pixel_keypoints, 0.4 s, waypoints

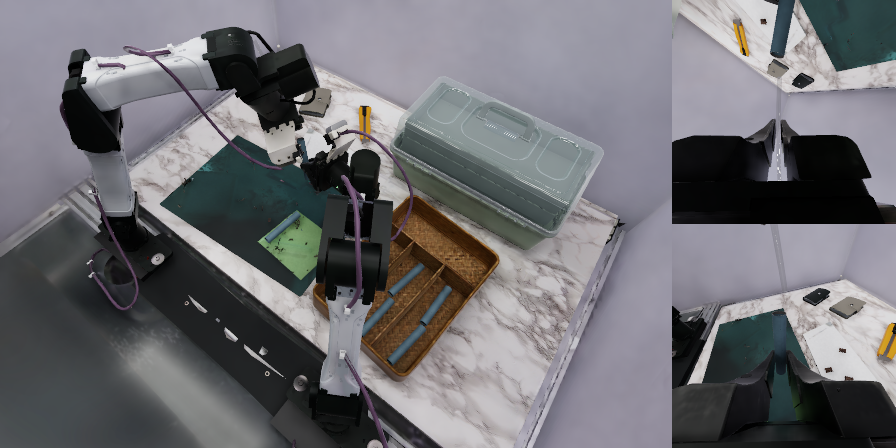R -65 -142 899, -69 -61 40, 72 -51 47, 17. L -110 -254 816, 17 0 99, -94 30 16, 6. Camera 831, 0 -52 -85

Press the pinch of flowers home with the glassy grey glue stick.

R485473452462436509474434502 L396302556422347541429337544
